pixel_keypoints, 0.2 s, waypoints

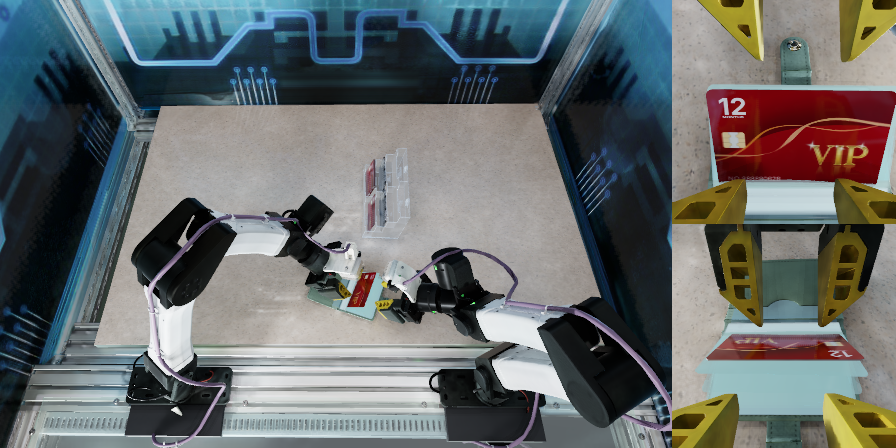R 101 151 943, -78 4 63, 34 -81 48, 41. L 30 132 978, 69 56 45, -34 80 -49, 44. Camera 933, -1 -51 -86

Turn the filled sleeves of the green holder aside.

R596609503540625502549583505 L475546500510606502518572498
